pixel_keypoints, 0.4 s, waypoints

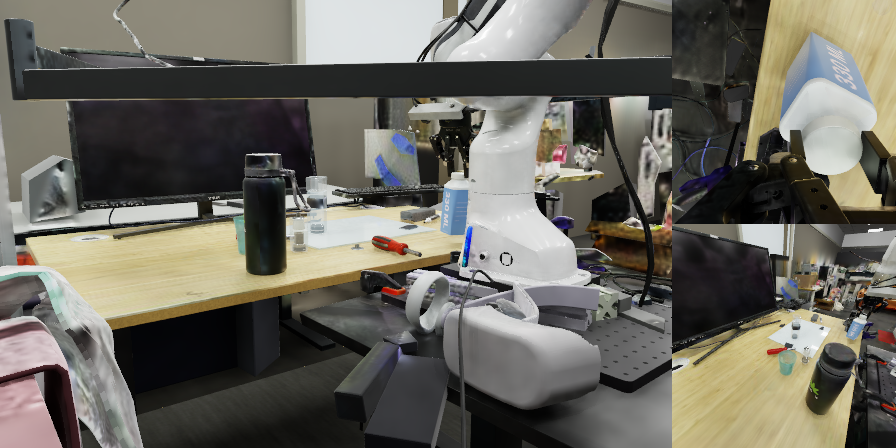R 295 -124 1287, 14 94 32, -71 -13 69, 39. Camera 286, 0 -98 -18

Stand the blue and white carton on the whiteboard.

R569344590576412599570412577
